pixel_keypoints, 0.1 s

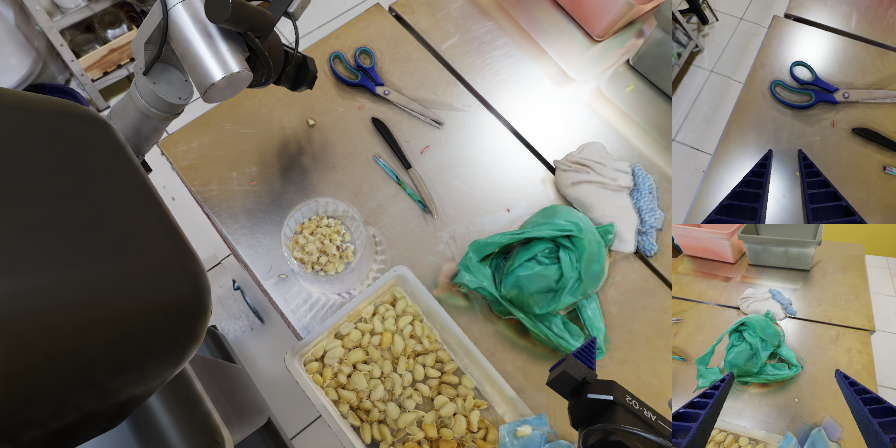R 315 158 510, 51 -42 75, 79 58 -20, 103. L -52 -257 818, 39 -21 90, 83 50 -24, 27. Camera 785, 1 -33 -94

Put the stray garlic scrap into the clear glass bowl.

L443273500482290508460278505
